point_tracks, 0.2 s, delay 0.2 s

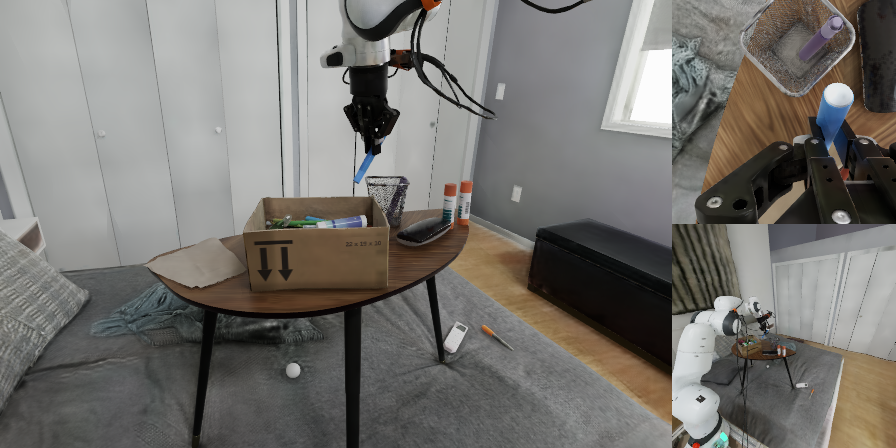R 77 -160 813, 11 85 52, 68 31 -66, 16. Camera 300, -1 -95 -32
0: (369.1, 88.9, 0.751)
1: (366.6, 146.2, 0.825)
2: (379.3, 149.4, 0.801)

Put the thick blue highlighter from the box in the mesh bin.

0: (372.3, 82.5, 0.783)
1: (377.5, 135.6, 0.861)
2: (385.4, 136.4, 0.850)
